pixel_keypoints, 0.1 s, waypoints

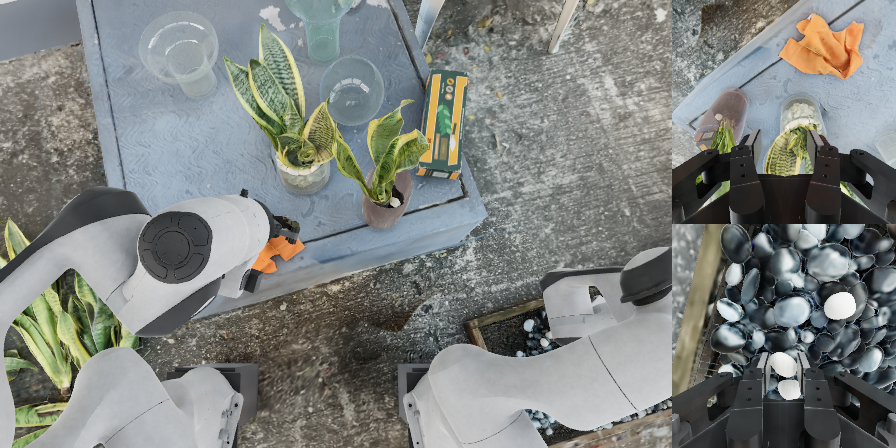R 609 309 1287, -7 33 94, 65 73 -21, 24. L -109 -10 754, 13 -10 99, -94 -31 10, 42. Camera 1406, -2 -26 -96

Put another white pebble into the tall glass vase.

R739656498712659496717667500 L411504500418482500452500499
